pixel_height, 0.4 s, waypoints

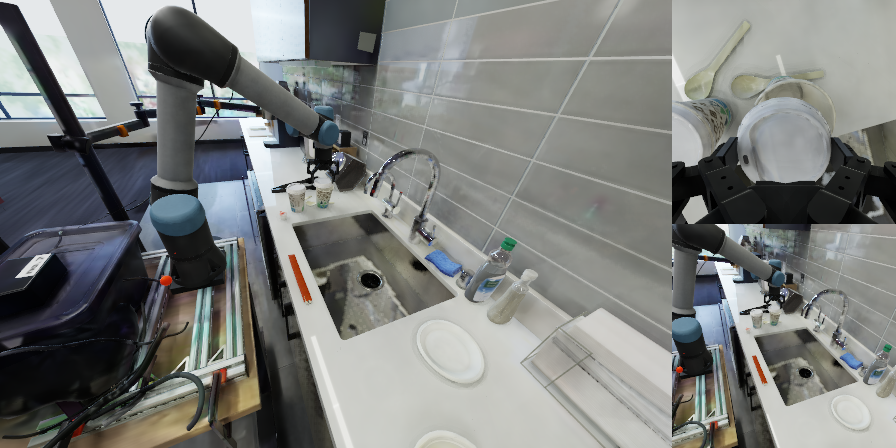R -37 416 954, 0 100 -1, 100 0 8, 78. Camera 565, 3 56 83, 100 -5 0

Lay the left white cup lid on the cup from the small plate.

R324182140500500500490
